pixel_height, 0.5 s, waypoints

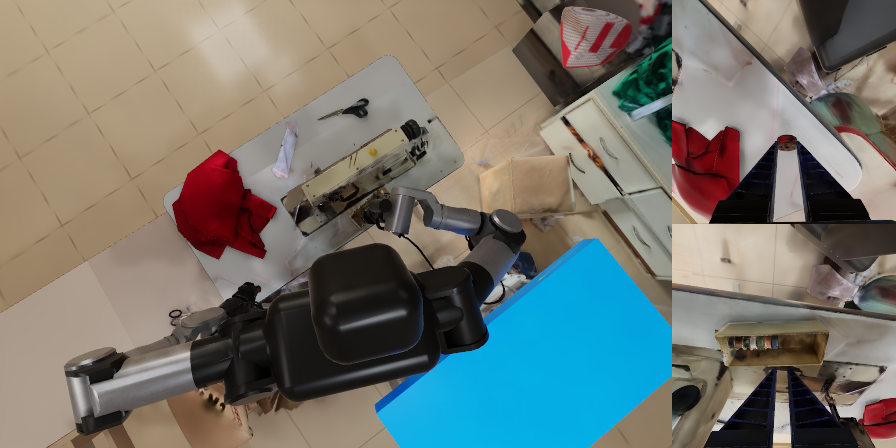R 125 1050 169, -12 99 12, -73 0 -68, 15. L -272 1084 -118, 20 94 27, -20 31 -93, 26. Camera 1131, 1 99 11, 100 -1 0

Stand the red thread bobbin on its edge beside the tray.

R369209081500500500501 L295258044499460443496
